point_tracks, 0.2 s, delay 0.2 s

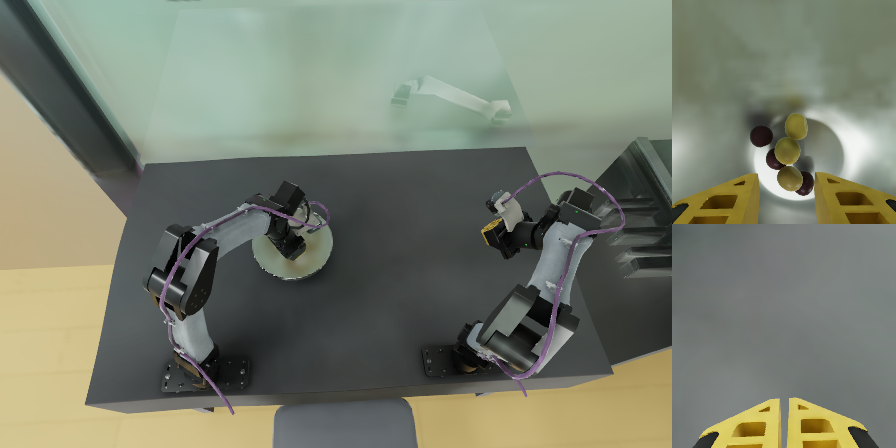R 354 17 911, -47 -6 88, 73 -59 35, 0. L -115 63 1059, 18 37 91, 63 67 -40, 23. Camera 986, 0 -51 -86
0: (534.3, 235.9, 0.805)
1: (484.5, 233.9, 0.907)
2: (489.5, 228.8, 0.914)
10: (280.0, 231.5, 0.949)
11: (298.4, 252.6, 1.050)
12: (289.1, 241.5, 1.067)

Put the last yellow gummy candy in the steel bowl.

10: (274.1, 221.0, 0.894)
11: (297.3, 244.3, 0.993)
12: (285.0, 229.9, 1.014)
